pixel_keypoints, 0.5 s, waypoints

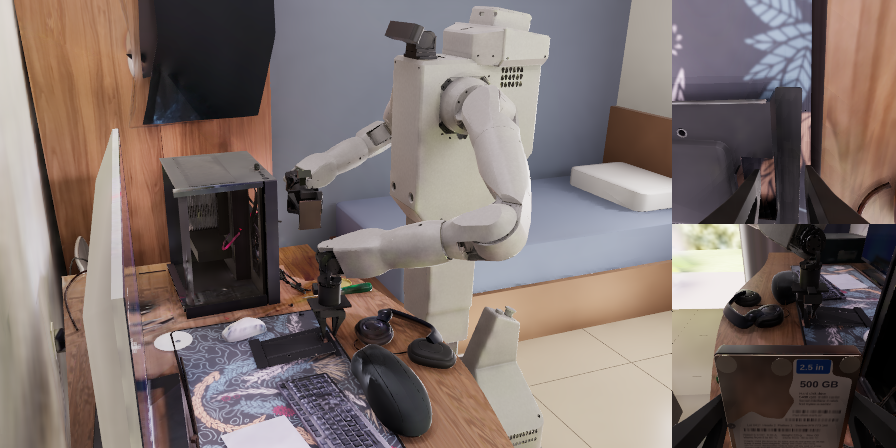R -84 -43 2106, 28 48 -83, -96 10 -27, 70. L -19 285 1731, -1 94 34, 96 -8 26, 27. Camera 883, 0 -94 -34

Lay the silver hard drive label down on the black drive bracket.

R475483435493504426477506431 L501571471511614499480620493
